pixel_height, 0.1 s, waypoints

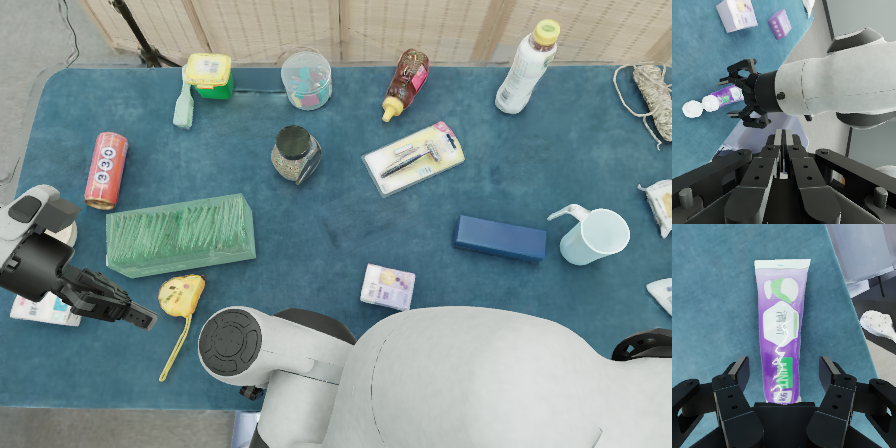R -123 826 38, 0 100 0, -43 0 -90, 62. L -266 600 79, 77 51 -38, 36 -84 -40, 1. Camera 870, -2 95 32, 100 3 0

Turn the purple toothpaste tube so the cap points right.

R277357034500498500499 L141316270500500500499
